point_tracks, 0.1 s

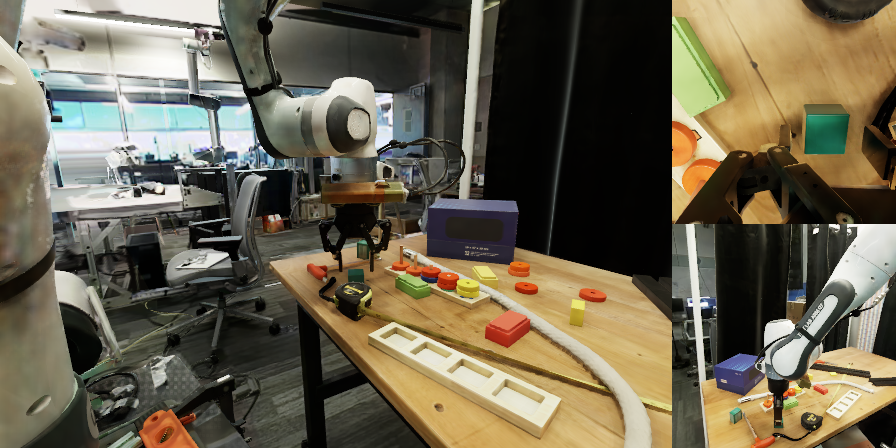R 40 86 663, 3 98 21, -100 3 3, 53. Camera 261, -3 -98 -21
0: (354.8, 207.9, 0.637)
1: (374.4, 266.7, 0.661)
2: (337.7, 267.5, 0.664)

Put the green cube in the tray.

0: (355.4, 213.0, 0.641)
1: (375.0, 271.3, 0.665)
2: (338.3, 272.1, 0.667)
